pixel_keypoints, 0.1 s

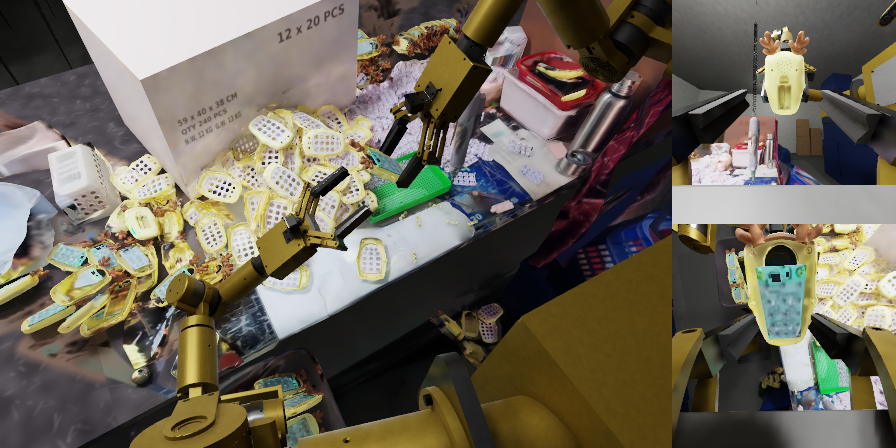R 101 -98 776, -39 66 64, -32 -75 58, 66. L 40 -64 782, 75 -60 -27, 38 73 -56, 86. Camera 927, 0 -58 -81

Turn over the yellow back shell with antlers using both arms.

R592330493566438497547391491 L480497498541469486515403488
